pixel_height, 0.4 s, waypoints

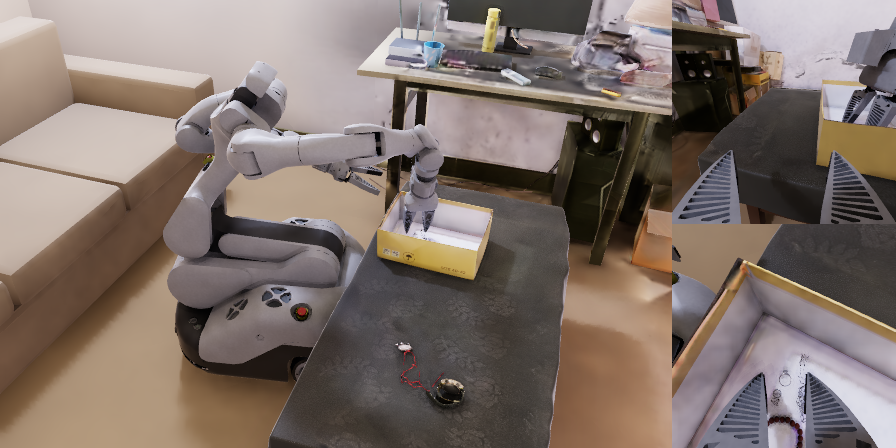R 264 1184 1707, -2 97 24, 100 -1 10, 53. L 147 1121 1895, 92 38 -12, -13 0 -99, 119. Base. Camera 1221, 0 56 83, 100 0 0

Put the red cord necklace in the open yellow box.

R417205132500499501501 L378182100 B500500500
